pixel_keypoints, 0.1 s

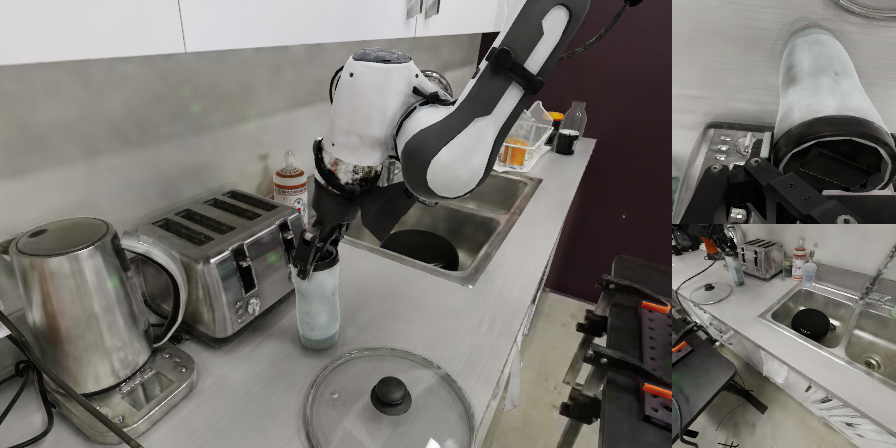R -33 69 668, -25 79 56, -48 40 -78, 80. Camera 703, 2 -89 -46

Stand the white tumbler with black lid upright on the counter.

R537442533524520507508542557
